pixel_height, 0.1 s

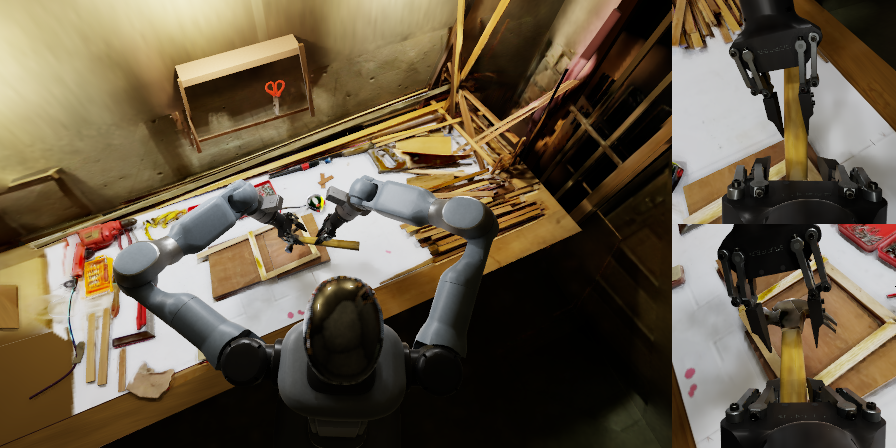R -70 1213 589, -53 83 -15, 11 25 96, 28. L -114 1203 596, 57 82 -6, -12 1 -99, 52. Camera 1345, 0 88 48, 100 0 0

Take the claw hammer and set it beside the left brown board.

R317240132500500500472 L306239134499500500460
